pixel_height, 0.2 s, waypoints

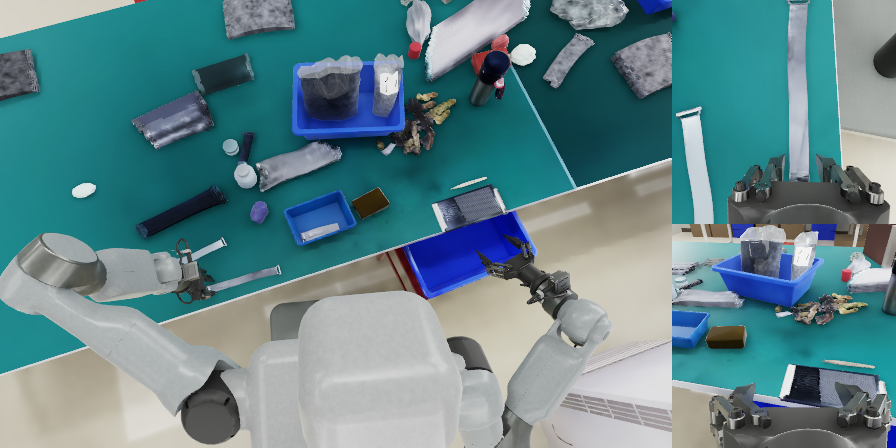R 408 1131 288, -42 56 71, 87 1 50, 89. L -385 1302 200, 20 98 6, 28 0 -96, 37. Camera 1326, -1 96 29, 100 1 0

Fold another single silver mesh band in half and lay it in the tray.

L214287020500500500501
